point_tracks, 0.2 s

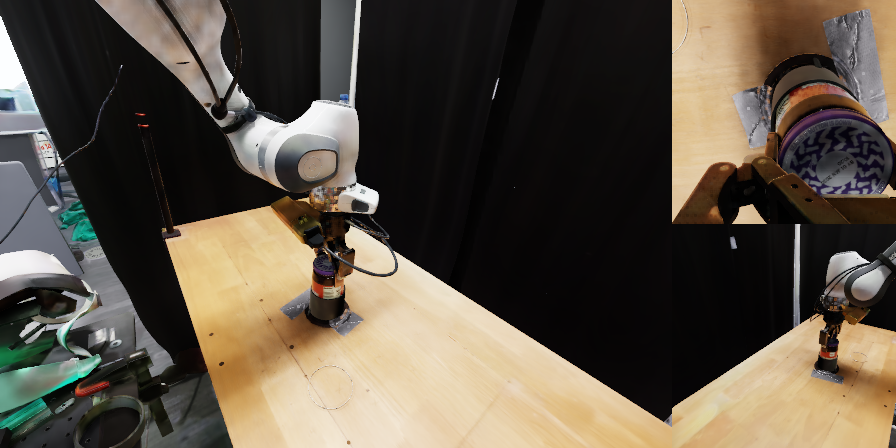R -15 111 606, -4 89 46, -52 -41 74, 71. Camera 480, 4 -89 -46
0: (331.2, 226.2, 0.551)
1: (340.4, 286.4, 0.572)
2: (319.3, 263.5, 0.640)

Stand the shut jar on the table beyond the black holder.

0: (330.7, 225.1, 0.548)
1: (334.9, 280.2, 0.584)
2: (323.2, 267.5, 0.622)
